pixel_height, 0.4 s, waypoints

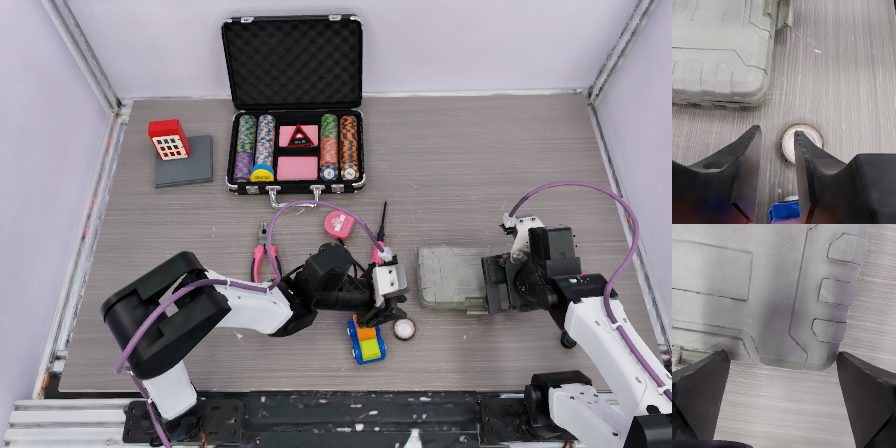R 298 914 368, -9 86 51, 98 0 17, 79. L 96 900 342, 93 37 8, 8 -1 -100, 26. Camera 971, -2 87 49, 100 2 0

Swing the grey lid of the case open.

R511283089468491501488 L402306071500500500499
